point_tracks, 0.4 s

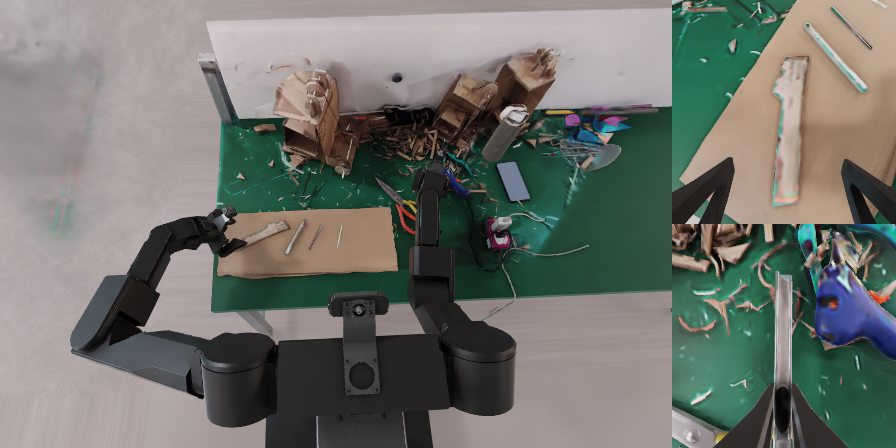R 298 -123 1238, 16 -3 99, 94 31 -14, 11. L -289 26 1132, 57 2 82, 50 78 -36, 79. Camera 1130, 0 -42 -91
0: (431.9, 183.0, 1.120)
1: (424.1, 184.4, 1.241)
2: (433.6, 187.3, 1.236)
10: (202.9, 233.0, 1.034)
11: (244.7, 246.5, 1.115)
12: (230.9, 219.9, 1.150)

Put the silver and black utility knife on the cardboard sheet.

0: (426.4, 188.5, 1.109)
1: (420.2, 189.7, 1.229)
2: (426.3, 191.4, 1.226)
10: (202.9, 233.0, 1.034)
11: (244.8, 246.7, 1.114)
12: (230.8, 219.7, 1.151)
